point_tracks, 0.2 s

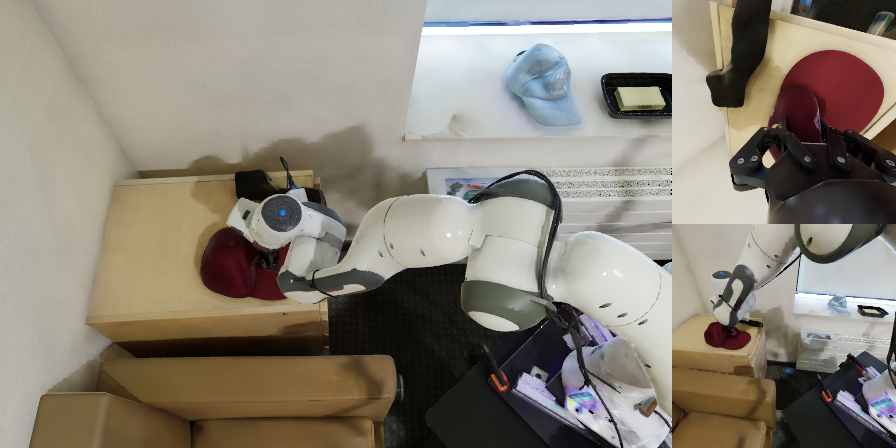R -180 49 1251, -25 20 95, 27 96 -13, 57. Camera 1196, 0 -46 -89
0: (266.7, 235.9, 1.137)
1: (256.7, 229.3, 1.256)
2: (264.7, 260.2, 1.246)

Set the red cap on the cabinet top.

0: (266.3, 238.2, 1.138)
1: (252.9, 225.3, 1.257)
2: (265.0, 269.1, 1.244)
